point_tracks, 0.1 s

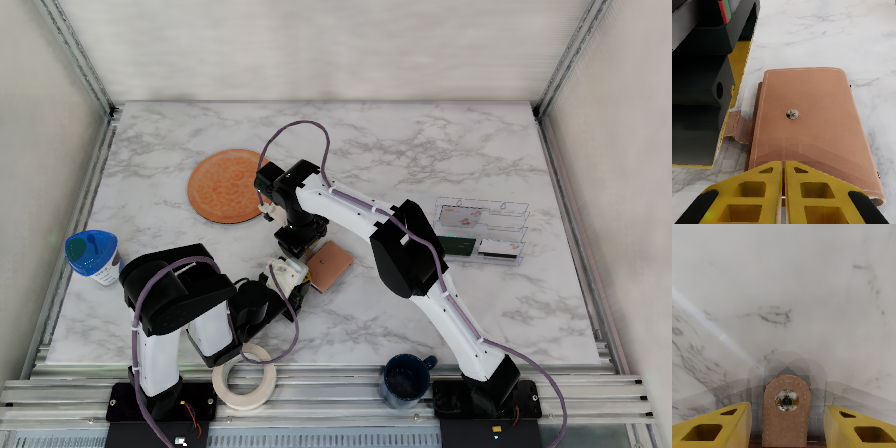R -71 54 1045, -1 52 85, 66 -64 40, 35. L -65 107 996, 60 -46 66, 77 55 -32, 0. Camera 944, 1 -51 -86
0: (301.4, 219.7, 0.942)
1: (295.3, 256.8, 1.033)
2: (312.5, 240.3, 1.056)
10: (266.0, 307.5, 0.917)
11: (309.0, 277.6, 0.993)
12: (301.9, 272.1, 0.999)

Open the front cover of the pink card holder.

0: (300.9, 219.9, 0.943)
1: (294.8, 256.8, 1.034)
2: (311.9, 240.2, 1.057)
10: (265.9, 308.8, 0.921)
11: (308.2, 280.2, 1.000)
12: (301.2, 274.7, 1.006)
